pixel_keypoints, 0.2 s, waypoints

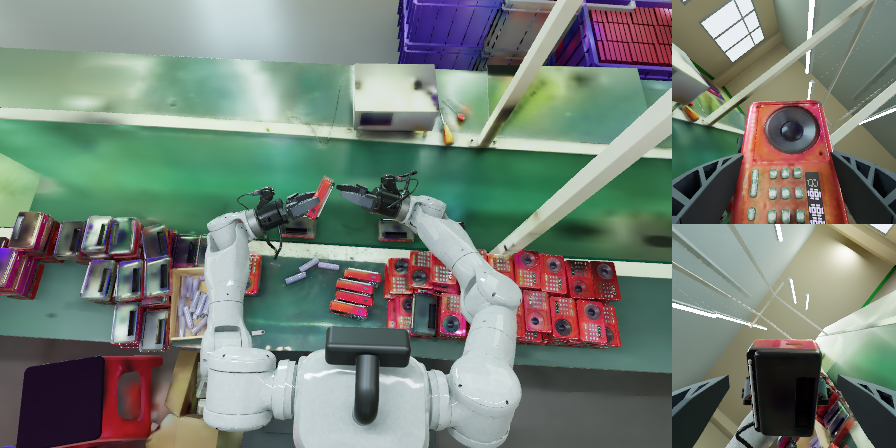R 16 -83 1149, -95 -27 -19, -11 -28 95, 88. L -52 -71 1146, 92 -39 -2, 9 27 -96, 72. Camera 1315, 1 -38 -93

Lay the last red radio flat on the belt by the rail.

R541465495502455492497442500 L440486500480463517480457483
